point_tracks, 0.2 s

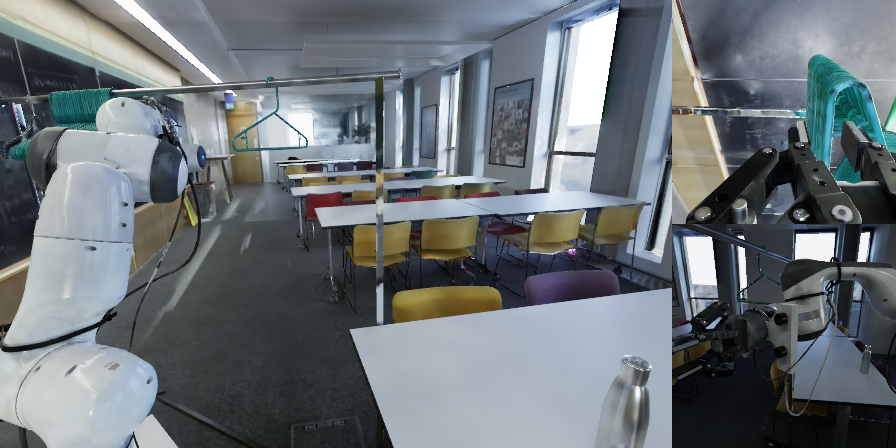R -734 -196 1043, -98 1 18, -6 -97 -25, 31. Camera 670, -4 -97 -25
0: (137.9, 160.4, 1.021)
1: (106.9, 170.4, 1.049)
2: (103.1, 154.0, 1.036)

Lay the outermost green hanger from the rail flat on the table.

0: (141.5, 155.9, 1.074)
1: (111.4, 164.9, 1.102)
2: (108.0, 149.2, 1.089)
